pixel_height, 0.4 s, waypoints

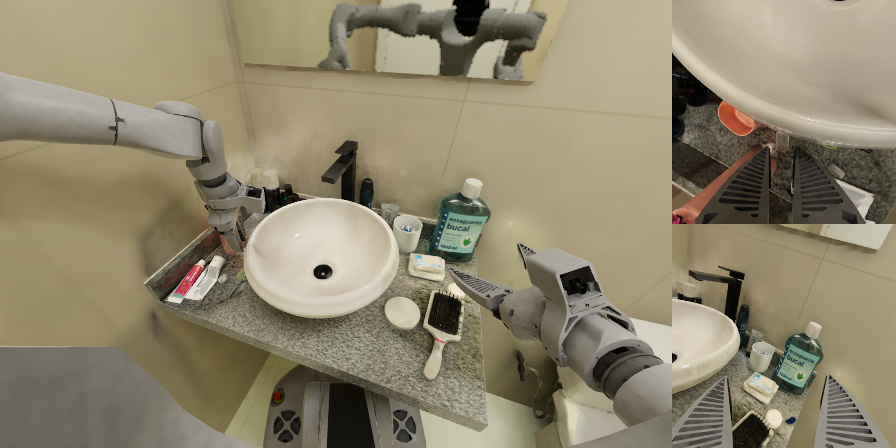R 275 366 343, -3 36 93, 94 -32 15, 118. L -269 522 560, -4 98 21, 3 21 -98, 31. Base. Camera 594, 0 63 78, 100 0 0

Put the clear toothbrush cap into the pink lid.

R487262228 L245254021499504500505 B500500500
